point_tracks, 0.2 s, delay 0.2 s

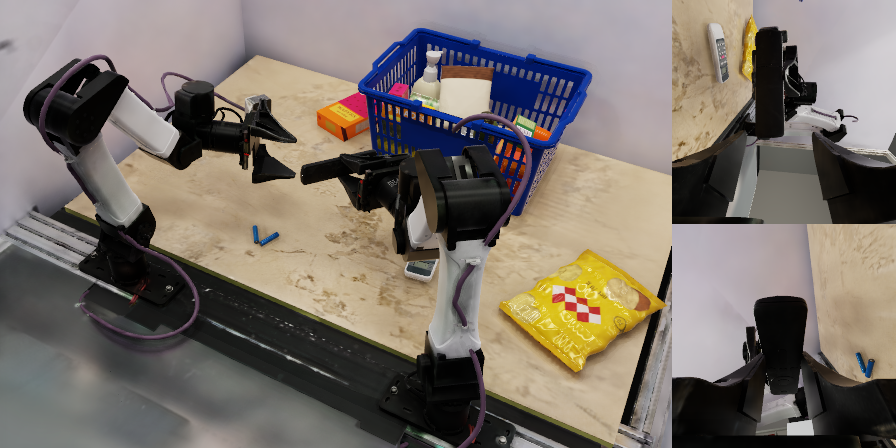R 22 -102 1280, -44 -54 72, -7 82 57, 38. L -84 -122 1269, 99 12 -2, 8 -77 -64, 69. Camera 950, 0 -74 -68
0: (380.4, 201.9, 1.193)
1: (349.5, 153.3, 1.263)
2: (346.9, 181.1, 1.296)
10: (222.4, 147.7, 1.271)
11: (289.9, 134.5, 1.241)
12: (288.0, 175.8, 1.297)

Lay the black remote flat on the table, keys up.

0: (368.7, 186.6, 1.185)
1: (334.0, 166.6, 1.282)
2: (335.9, 176.9, 1.289)
10: (167.8, 121.8, 1.257)
11: (238.0, 122.4, 1.239)
12: (231.3, 153.4, 1.312)
